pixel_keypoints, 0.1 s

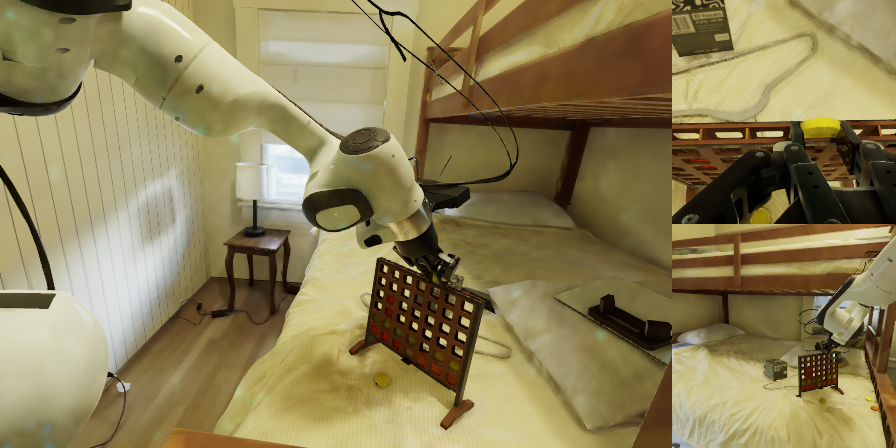R 202 107 650, 48 65 59, 63 21 -75, 30. Camera 641, 5 -95 -30

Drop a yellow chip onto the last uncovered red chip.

R580521501596575485604579520
